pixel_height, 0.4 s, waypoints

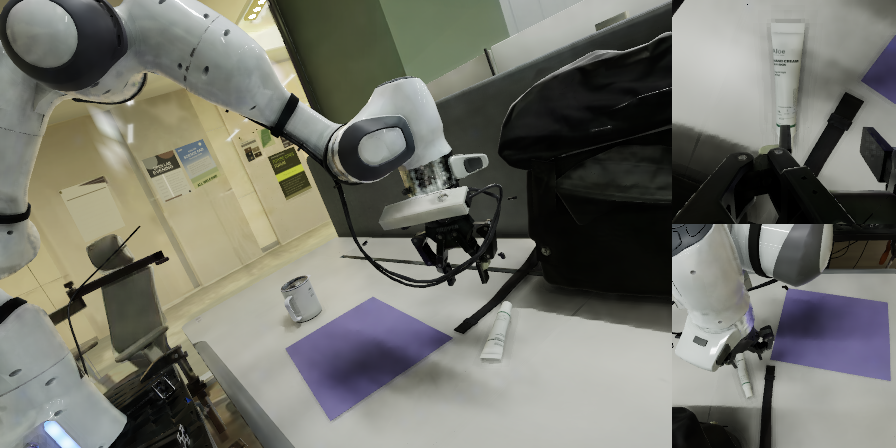R 122 294 614, 0 100 1, -81 -1 59, 55. Camera 403, -8 19 98, 92 39 0

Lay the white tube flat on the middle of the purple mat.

R486282093500499500499
